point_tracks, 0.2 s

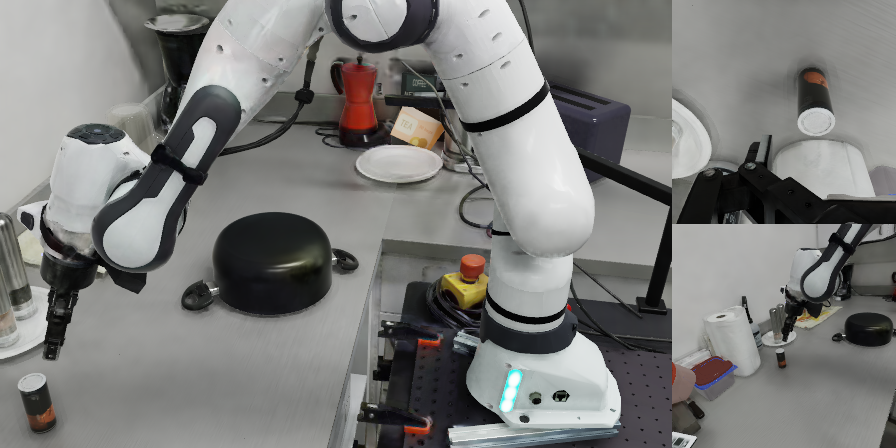R -417 171 1047, -33 85 42, 21 50 -84, 88. Camera 834, 0 -87 -50
0: (67.2, 273.3, 0.997)
1: (58.2, 317.5, 1.092)
2: (48.6, 364.1, 1.001)

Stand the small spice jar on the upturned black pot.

0: (62.0, 274.1, 1.000)
1: (53.1, 318.6, 1.096)
2: (41.7, 364.6, 1.004)
